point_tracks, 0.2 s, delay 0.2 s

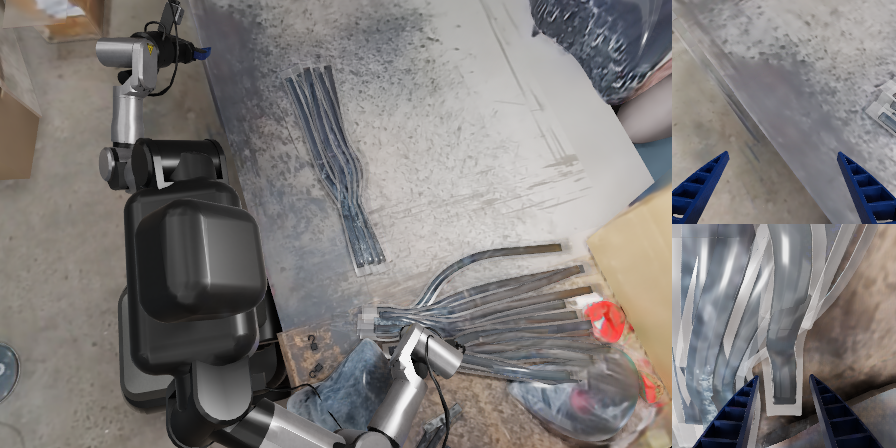R 190 347 1179, 1 29 96, 9 95 -28, 48. L -417 -517 1236, 25 -44 86, 93 35 -9, 102. Camera 1254, 0 -28 -96
0: (412.2, 349.7, 1.064)
1: (403.4, 337.2, 1.189)
2: (406.7, 362.8, 1.170)
10: (167.1, 48.6, 1.132)
11: (210.7, 51.6, 1.230)
12: (172.5, 38.5, 1.242)

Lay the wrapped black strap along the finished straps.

0: (411.0, 349.6, 1.078)
1: (402.3, 338.3, 1.202)
2: (405.3, 361.4, 1.184)
10: (167.2, 48.6, 1.132)
11: (210.8, 51.6, 1.230)
12: (172.6, 38.6, 1.242)
